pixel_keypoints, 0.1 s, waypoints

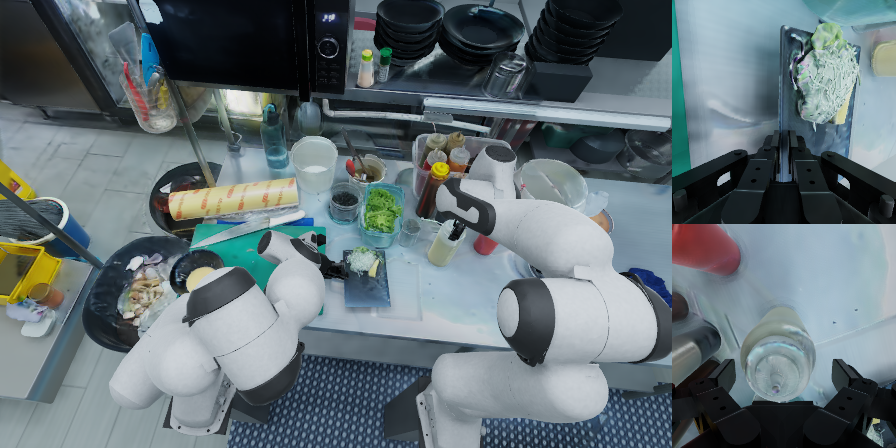R 368 8 1120, -3 52 85, -44 76 -48, 84. L 22 167 1192, 65 36 67, 76 -34 -56, 6. Camera 1165, 2 -53 -85

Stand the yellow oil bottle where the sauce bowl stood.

R632470508622491498616515515 L458557499488576493484578489
